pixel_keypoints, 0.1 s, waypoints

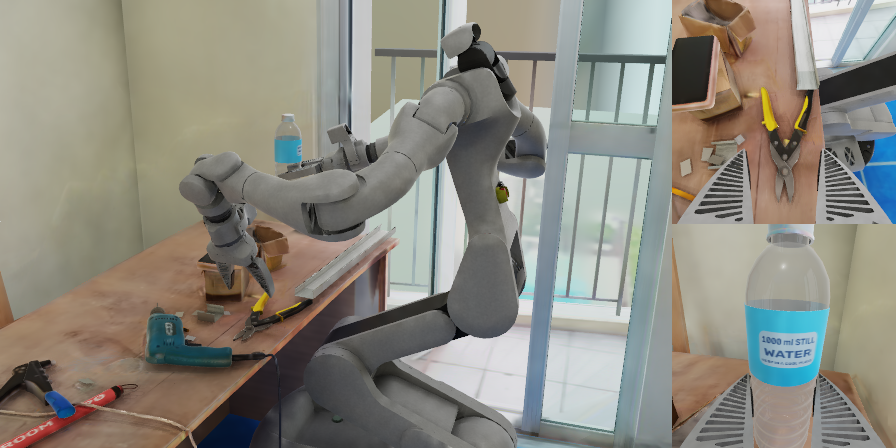R -135 -144 2223, -94 19 29, 22 -33 92, 80. L -191 140 1773, 18 68 71, 92 14 -37, 92. Base. Camera 845, 0 -94 -34

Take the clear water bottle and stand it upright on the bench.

R496415509452435511461421507 L401549505440608504393595505 B500500499
